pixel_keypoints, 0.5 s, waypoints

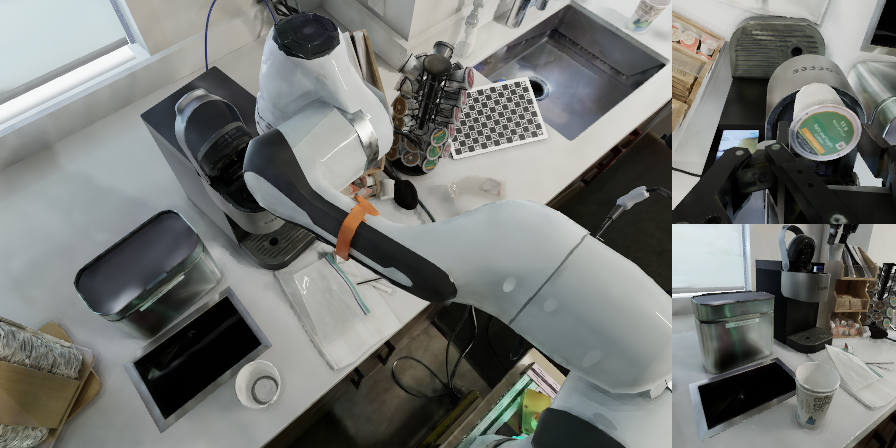R -102 -84 753, -21 31 93, -68 64 -36, 50. Camera 1015, 0 -46 -89

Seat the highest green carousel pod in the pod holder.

R415365537421405523408420544
